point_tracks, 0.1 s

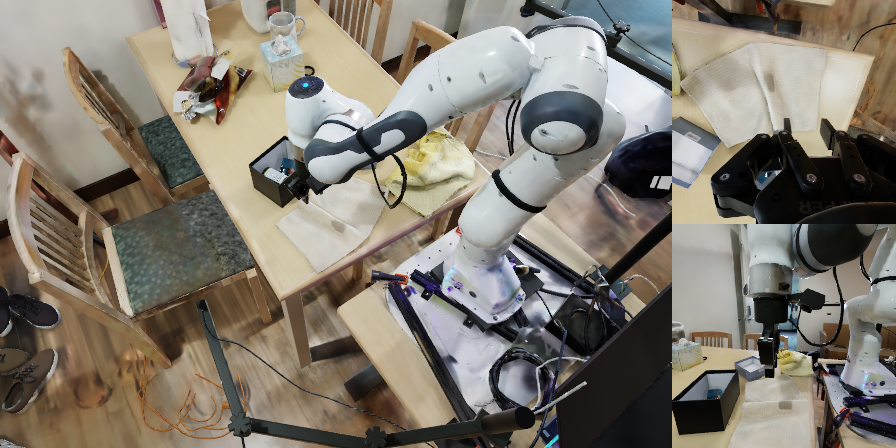R -59 -74 1165, -1 54 84, -76 55 -36, 42. Camera 1133, 0 -54 -84
0: (310.5, 163.2, 1.064)
1: (321.9, 188.0, 1.176)
2: (302.8, 200.9, 1.154)

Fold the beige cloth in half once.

0: (297.4, 192.6, 1.113)
1: (310.2, 213.9, 1.224)
2: (291.0, 226.6, 1.203)
